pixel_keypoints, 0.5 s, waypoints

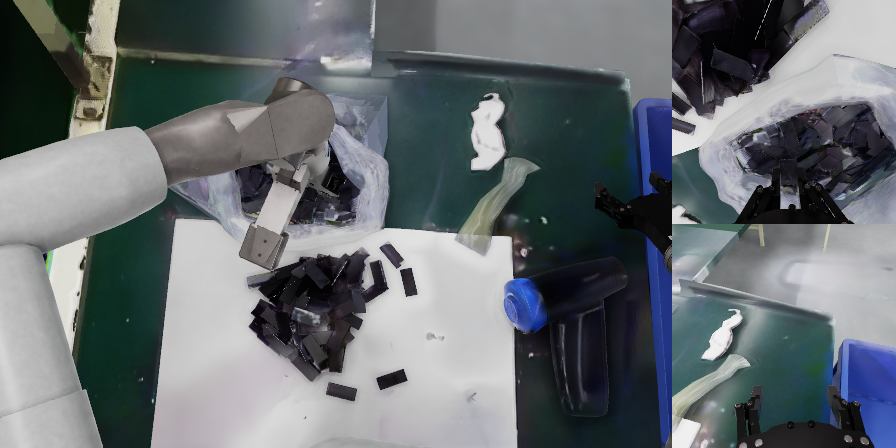R 393 -51 1003, -18 -58 80, 98 -19 8, 70. L -30 -55 1051, 5 19 98, -91 -39 12, 16. Camera 1051, 0 -30 -96

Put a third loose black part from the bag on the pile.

L483498472483517475496528476
